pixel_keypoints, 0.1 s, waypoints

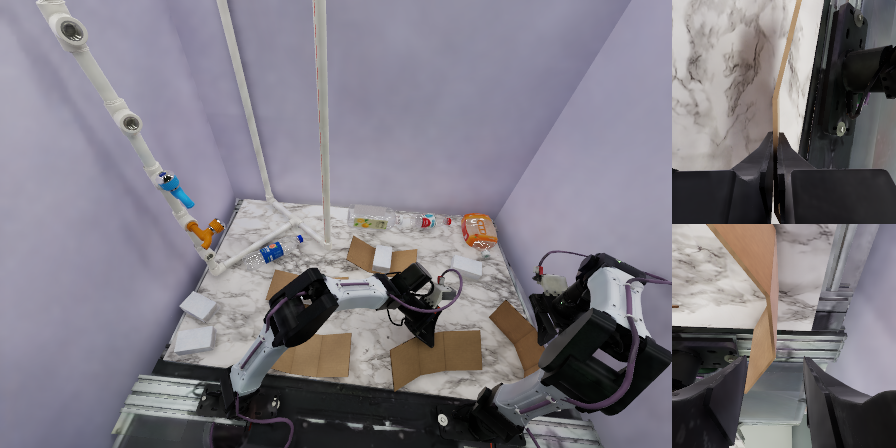R 548 293 698, -2 69 72, 100 5 -2, 46. L 265 325 759, 74 65 16, 11 12 -99, 3. Camera 851, 2 -69 -73

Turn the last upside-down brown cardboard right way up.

R744640499702670499725672500 L563635499595677504593673493
